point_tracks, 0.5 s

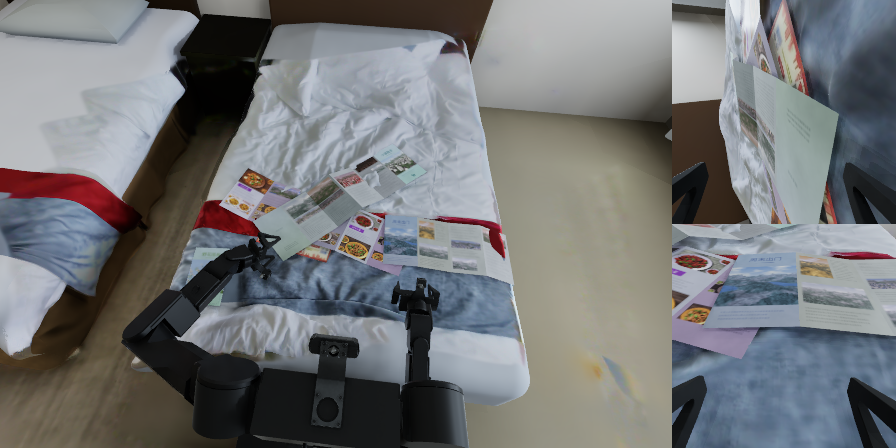R 260 208 1200, 9 -52 85, 99 10 -5, 99. L -217 86 1261, 73 -22 65, -32 73 61, 94. Camera 1152, 3 -57 -82
0: (417.2, 312.1, 1.098)
1: (395.6, 284.2, 1.203)
2: (431.4, 287.9, 1.198)
10: (244.0, 258.0, 1.183)
11: (270.9, 259.2, 1.296)
12: (278.0, 236.9, 1.227)

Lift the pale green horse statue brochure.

10: (244.6, 258.4, 1.189)
11: (271.3, 259.5, 1.303)
12: (278.4, 237.2, 1.233)
